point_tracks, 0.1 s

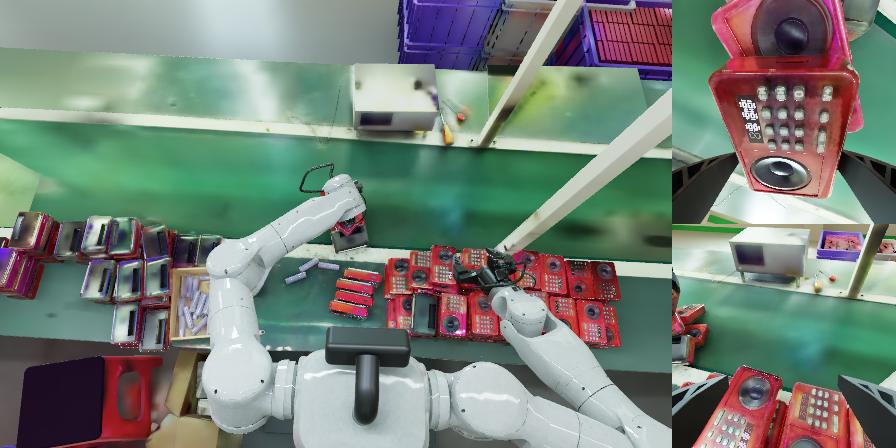R 366 87 1150, -19 -52 83, 98 -18 11, 89. L -1 -85 1316, -8 -8 99, -89 45 -4, 90. Camera 1315, 1 -38 -93
0: (494.5, 285.3, 1.050)
1: (453.0, 260.4, 1.144)
2: (491.5, 252.8, 1.156)
10: (339.2, 196.9, 1.197)
11: (319.7, 204.4, 1.314)
12: (351.6, 188.4, 1.318)

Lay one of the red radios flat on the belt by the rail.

10: (339.3, 196.9, 1.197)
11: (320.3, 204.1, 1.314)
12: (351.1, 188.7, 1.318)
